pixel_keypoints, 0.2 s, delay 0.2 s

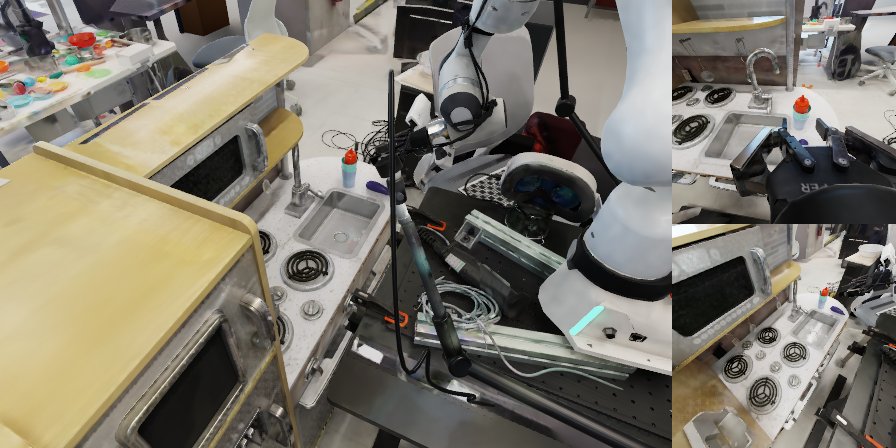R 113 -193 1111, -83 16 54, 33 -64 70, 54. Camera 769, 0 -72 -69

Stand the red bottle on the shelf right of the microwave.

R576381514533401513539383507
